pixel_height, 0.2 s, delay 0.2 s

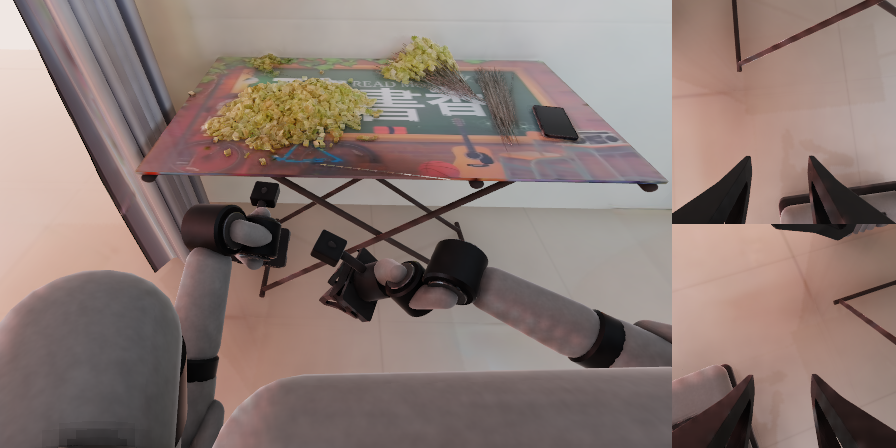R -9 505 318, -65 71 27, 36 -3 93, 36. L -126 501 408, 5 84 55, 99 3 -12, 35. Base. Camera 466, 0 72 69, 100 0 0

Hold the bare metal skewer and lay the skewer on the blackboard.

R331280000499490501492 L268241000497501498498
